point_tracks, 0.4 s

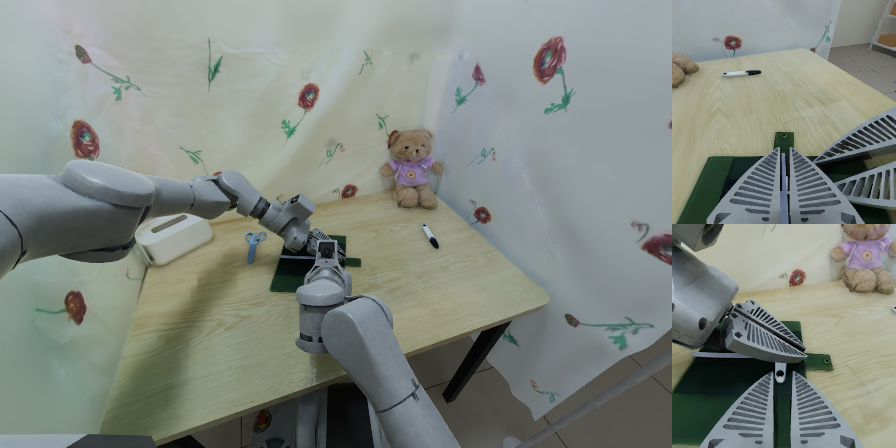R -12 121 723, 3 -2 100, 100 1 -3, 21. L 10 89 763, 79 51 34, -7 63 -77, 8. Base. Camera 578, -1 -78 -63
0: (328.7, 279.7, 0.603)
1: (323.7, 269.4, 0.723)
2: (339.1, 269.7, 0.722)
10: (304.1, 234.5, 0.721)
11: (339.1, 259.4, 0.752)
12: (339.7, 252.1, 0.773)
base: (0.000, 0.000, 0.000)

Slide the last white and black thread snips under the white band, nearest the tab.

0: (348.1, 277.6, 0.579)
1: (333.1, 268.2, 0.698)
2: (356.3, 267.2, 0.700)
10: (304.2, 235.0, 0.722)
11: (339.3, 258.8, 0.755)
12: (339.7, 253.6, 0.770)
